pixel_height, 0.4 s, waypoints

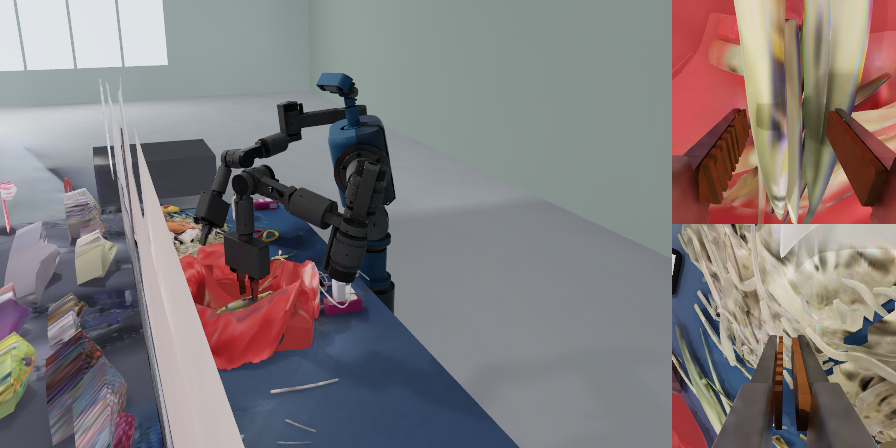R -433 782 1977, -26 83 -50, 29 56 78, 4. L -225 743 1518, 0 100 0, 72 0 -70, 41. Base. Head 30 58. Camera 822, 0 34 94, 100 0 0

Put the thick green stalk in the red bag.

R204240043501500499501 L249291085500500500499 B500500500 E500500
